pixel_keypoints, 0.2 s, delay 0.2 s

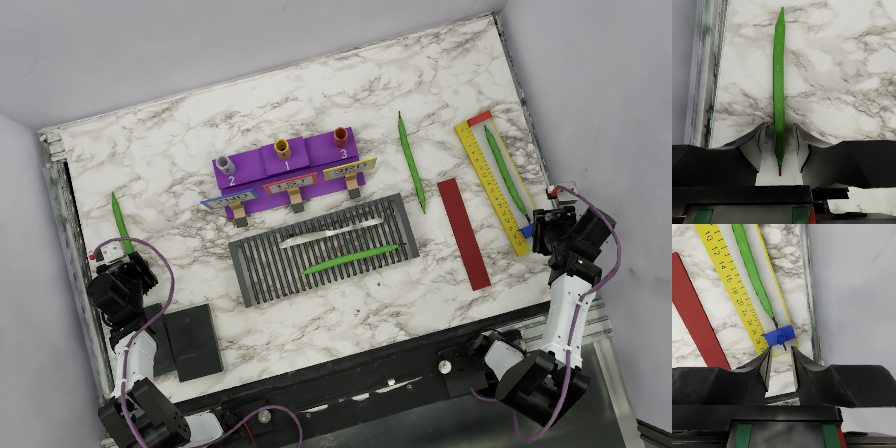R 466 14 1269, 2 -46 89, 99 -10 -7, 32. L -470 97 1321, -30 -63 72, 92 -38 4, 43. Camera 1342, 0 -11 -99

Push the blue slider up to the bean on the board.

R721556510692518511719517511 L302618500314553500287571500
